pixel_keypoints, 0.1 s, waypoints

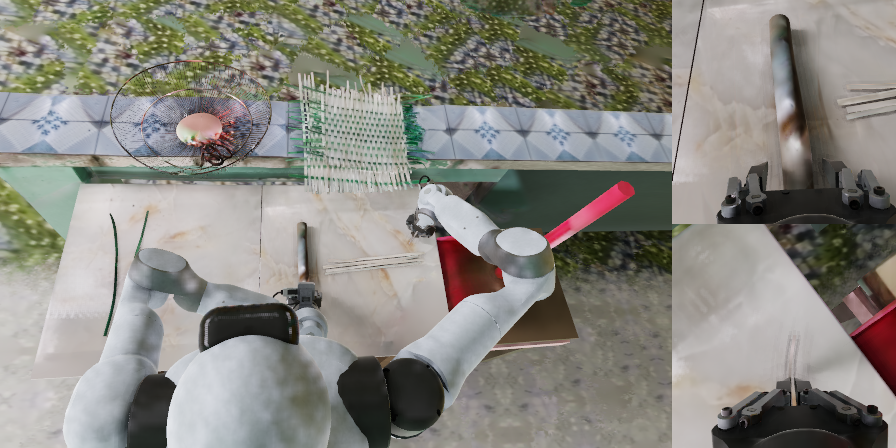R 264 39 1363, 0 34 94, 83 52 -18, 5. L -97 203 1230, -10 -14 98, 99 2 10, 57. Camera 1217, 10 -45 -89

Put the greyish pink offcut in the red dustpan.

R598508477588521479591525480 L469619497482600498454599497
